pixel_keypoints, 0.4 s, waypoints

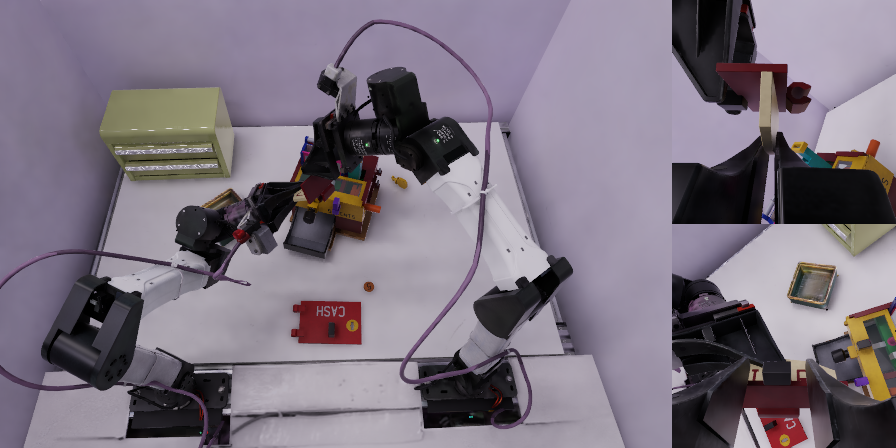R -39 -114 738, -85 -5 52, 46 -56 69, 47. L -58 -67 774, 93 -32 -17, 36 83 42, 6. Camera 958, 1 -51 -86

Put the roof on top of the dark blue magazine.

R537401503468418506485394501 L411476501472453499467439502
